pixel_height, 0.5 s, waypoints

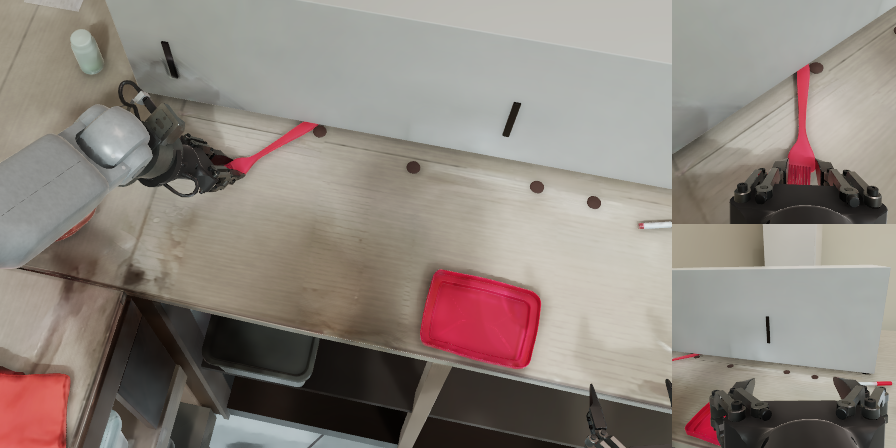R 343 967 229, -6 26 96, 100 0 7, 89. L -159 1159 619, 46 82 36, 61 1 -80, 32. Camera 1170, 0 91 41, 100 0 0

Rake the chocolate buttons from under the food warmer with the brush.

L233186017498498501468
